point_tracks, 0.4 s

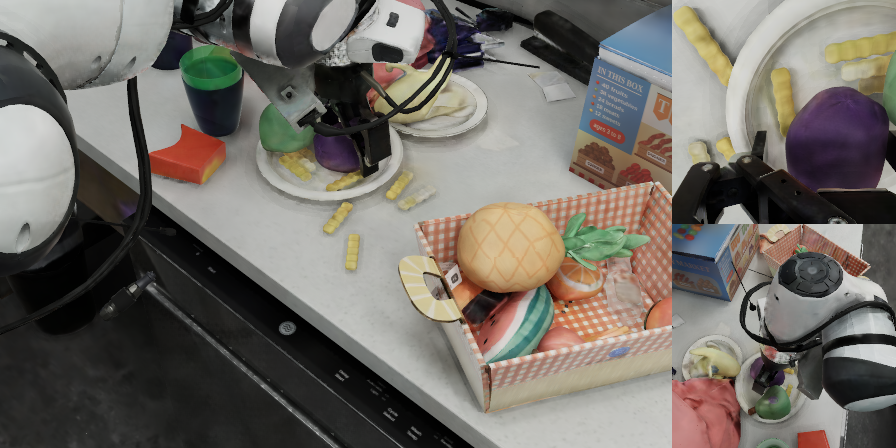R 17 -89 993, 9 61 79, -52 -65 55, 83. Camera 632, 0 -74 -67
0: (341.8, 74.8, 0.898)
1: (373.3, 176.1, 0.965)
2: (327.6, 124.5, 1.022)

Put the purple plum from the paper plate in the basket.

0: (342.7, 71.1, 0.900)
1: (361.0, 156.5, 0.983)
2: (341.5, 134.4, 1.008)
